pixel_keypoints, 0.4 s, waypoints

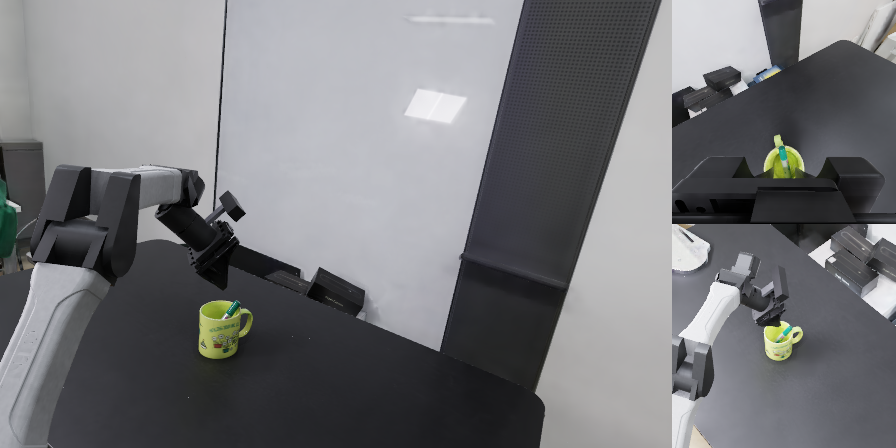R -243 119 869, 53 64 55, 41 38 -83, 32. Camera 559, 14 -95 -28

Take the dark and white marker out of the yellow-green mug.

R340545522381590514383609505
